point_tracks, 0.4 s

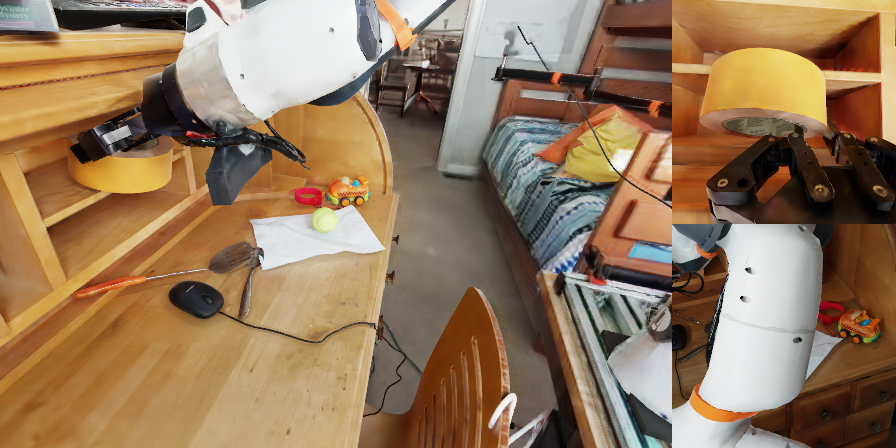R -283 -89 408, -91 25 33, -17 50 -85, 24. Camera 443, 6 -87 -50
0: (172.5, 111.2, 0.369)
1: (108.6, 142.3, 0.427)
2: (80.4, 153.9, 0.389)

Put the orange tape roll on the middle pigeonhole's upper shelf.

0: (161.6, 117.8, 0.374)
1: (93.4, 150.9, 0.422)
2: (80.2, 156.3, 0.405)
